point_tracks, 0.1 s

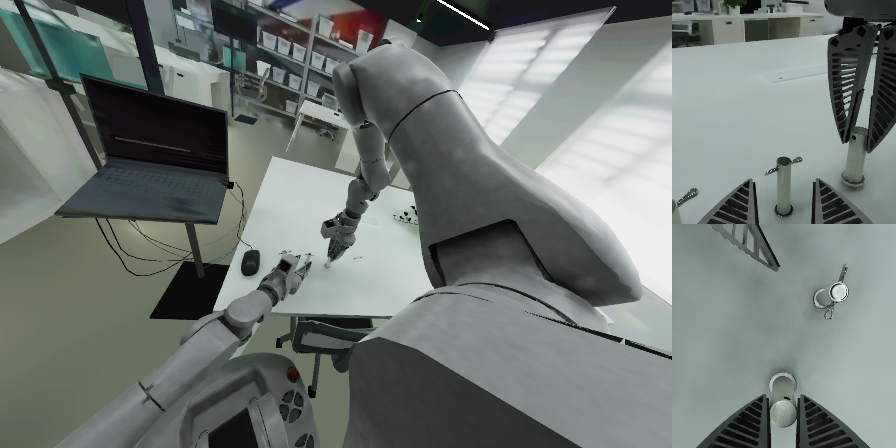R -18 139 794, -31 73 61, -44 -68 59, 20. L -125 145 727, 25 -20 95, 87 47 -13, 40. Base. Head -38 45. Camera 659, 31 -73 -61
0: (340.9, 237.5, 0.721)
1: (333.7, 260.8, 0.782)
2: (329.7, 253.4, 0.806)
10: (288.5, 275.5, 0.614)
11: (310.2, 265.2, 0.723)
12: (297.1, 257.5, 0.731)
base: (0.000, 0.000, 0.000)
head: (-0.661, 0.791)

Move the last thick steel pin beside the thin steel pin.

0: (340.5, 238.0, 0.723)
1: (332.4, 259.3, 0.790)
2: (330.4, 255.6, 0.802)
10: (288.5, 275.6, 0.614)
11: (310.5, 265.4, 0.723)
12: (296.9, 257.4, 0.731)
head: (-0.661, 0.790)
